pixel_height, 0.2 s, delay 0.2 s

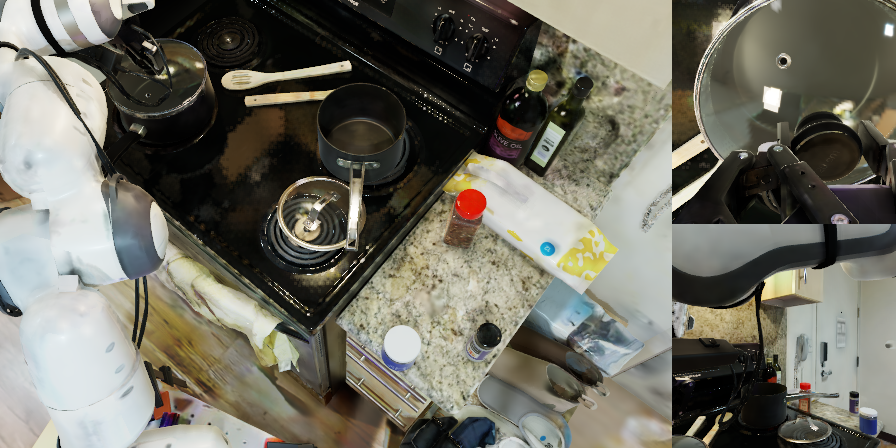R -384 858 786, 9 98 17, -87 0 50, 53. Camera 1003, -1 89 45, 100 1 0

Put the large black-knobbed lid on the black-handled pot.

R150067133500500500460
